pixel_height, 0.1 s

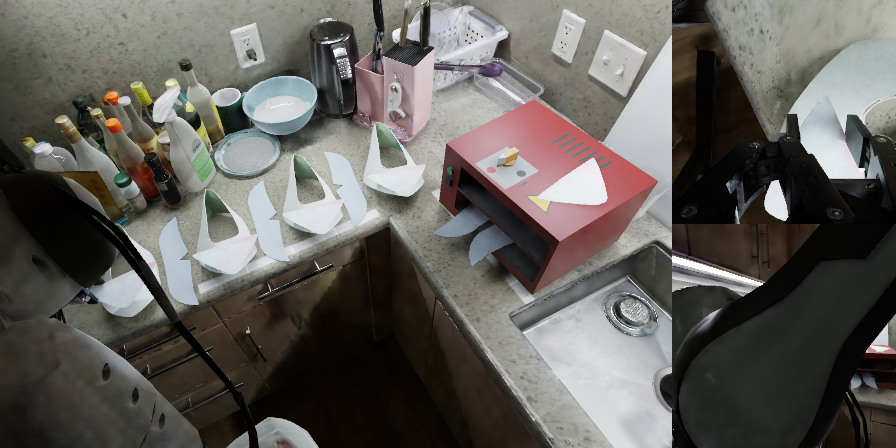R -583 760 456, 0 100 0, -4 0 100, 39. Camera 862, -8 79 61, 99 10 0

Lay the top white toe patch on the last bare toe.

R094289091501503500461
